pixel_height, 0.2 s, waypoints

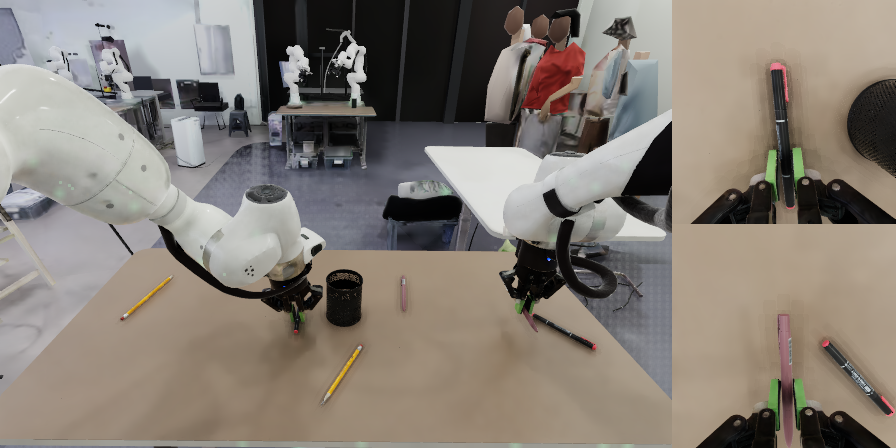R 422 525 649, 0 100 0, 100 0 -5, 10. L -81 558 654, 9 96 26, 100 -9 -1, 10. Camera 577, 0 45 89, 100 -1 0

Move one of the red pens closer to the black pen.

R524306052500500500490 L298315018500500500490
